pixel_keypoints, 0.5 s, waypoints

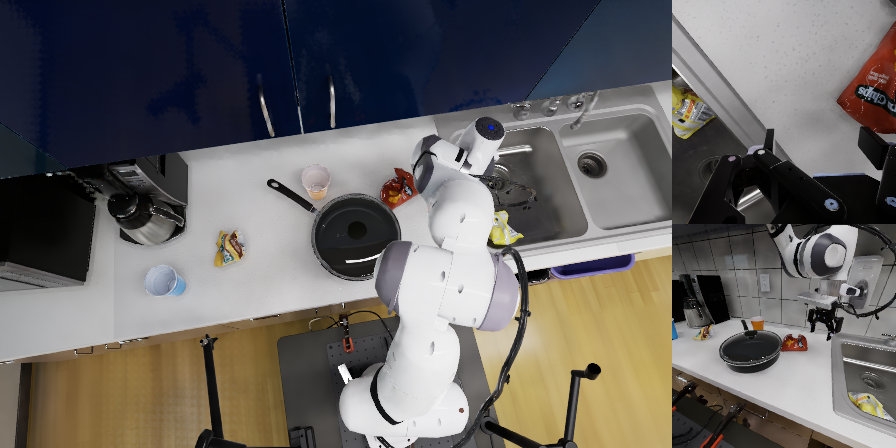R 331 -115 1194, -4 29 96, -92 -39 8, 81. Camera 1221, 0 -31 -95

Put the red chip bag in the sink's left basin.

R572399496576442491555412501
